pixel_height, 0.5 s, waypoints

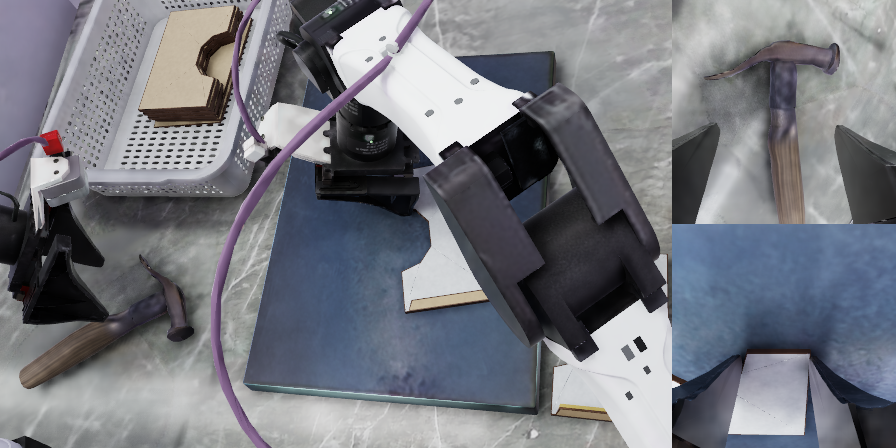R -143 677 413, -30 95 -2, -3 1 100, 50. L -474 637 330, 62 78 4, 40 -27 -88, 85. Camera 717, -26 84 47, 95 30 0

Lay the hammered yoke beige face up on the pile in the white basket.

R390156102511512538458 L128248123466485475501
